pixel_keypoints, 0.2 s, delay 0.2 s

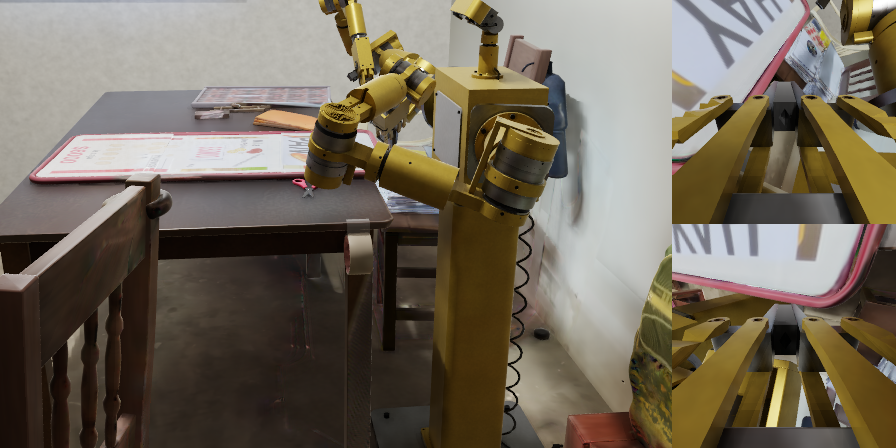R 107 -307 2235, 17 98 -12, -12 14 98, 0. L 138 -208 1958, 7 30 95, 70 -69 17, 0. Camera 542, 0 -94 -34

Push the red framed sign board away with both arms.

R535280502543337499542340499 L555347500557373500552381500
